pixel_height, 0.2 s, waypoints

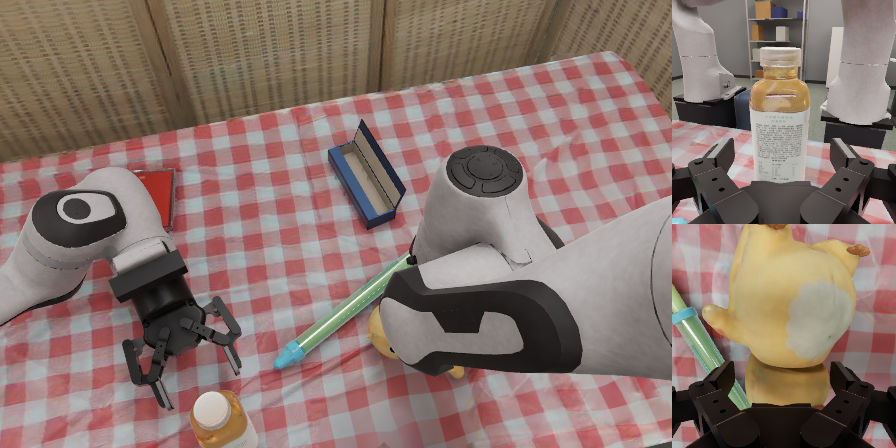R 130 772 321, -2 100 0, 25 1 -97, 85. L -170 763 210, 48 16 -86, -87 -1 -49, 85. Camera 867, 0 86 51, 100 0 0

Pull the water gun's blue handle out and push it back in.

R443294145500501499499 L197354113499503499501
